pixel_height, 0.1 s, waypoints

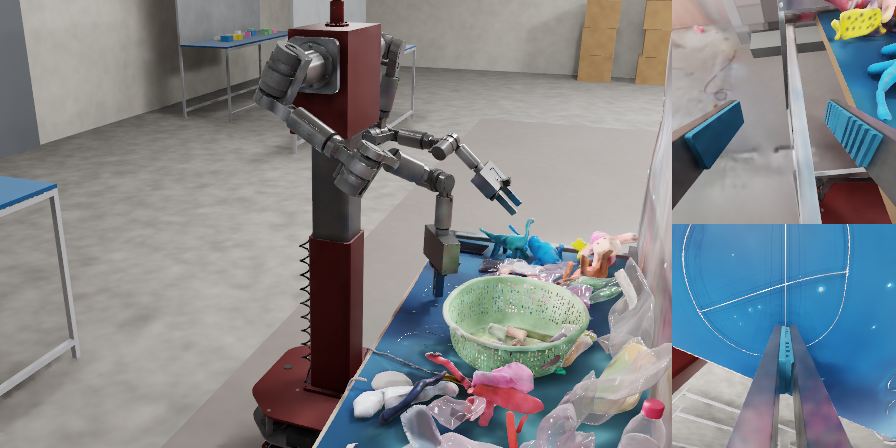R 270 822 1729, -2 100 0, 22 0 -98, 0. L 588 758 2245, 69 68 -27, -40 5 -91, 74. Base. Camera 847, 0 34 94, 100 0 0

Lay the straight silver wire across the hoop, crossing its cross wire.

R440291030499500499499 L514206088500500500500 B500500500
